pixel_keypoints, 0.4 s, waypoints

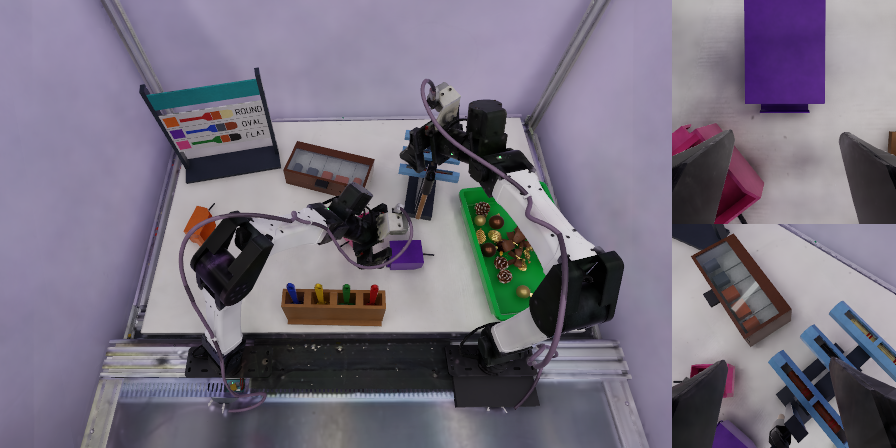R 186 -183 884, -58 -42 70, 78 -55 31, 83. L 115 63 997, 76 31 57, 2 86 -50, 87. Camera 973, -3 -48 -88

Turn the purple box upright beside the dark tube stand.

R621397492561391490596355491 L511515499547566496545506498
